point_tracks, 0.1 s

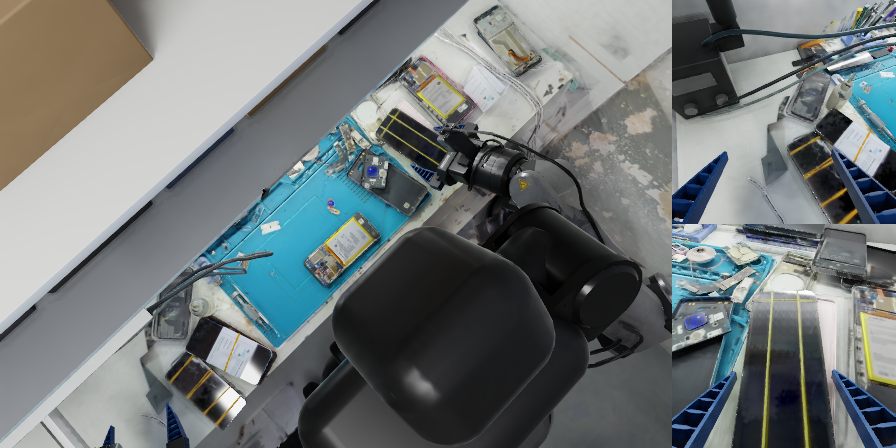R 201 -165 1064, -62 -34 71, 54 -84 7, 95. L -344 350 853, -29 -65 70, 93 -37 4, 101. Camera 1051, 0 -15 -99
0: (472.0, 162.3, 0.979)
1: (413.8, 170.6, 1.061)
2: (441.0, 127.4, 1.068)
10: (141.4, 492.8, 0.769)
11: (173.2, 408.9, 0.856)
12: (108.5, 435.4, 0.851)

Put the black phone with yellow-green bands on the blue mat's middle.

0: (471.5, 162.7, 0.982)
1: (416.8, 165.7, 1.065)
2: (437.5, 133.0, 1.071)
